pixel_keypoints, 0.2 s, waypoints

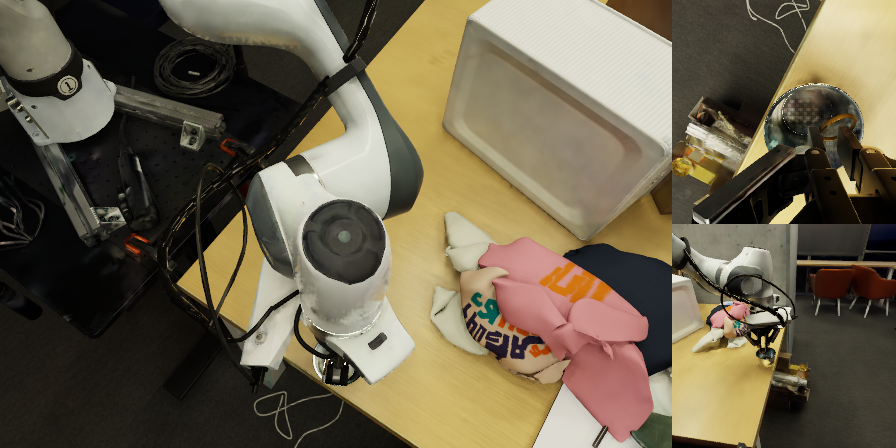R 6 179 682, -1 49 87, 10 -87 49, 18. Camera 751, 0 -50 -86

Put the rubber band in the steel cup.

R509664535507711535508691521
